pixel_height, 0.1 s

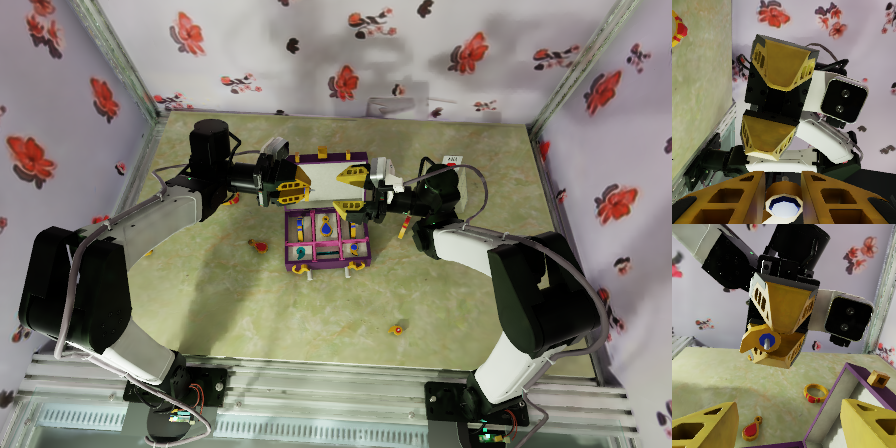R 15 560 369, -99 -6 12, 12 -11 99, 50. L -53 544 369, 99 7 -10, 8 -99 12, 18. Camera 784, 1 88 47, 100 -1 0

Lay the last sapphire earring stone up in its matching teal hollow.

R368193203480528497514 L298204230486488519495
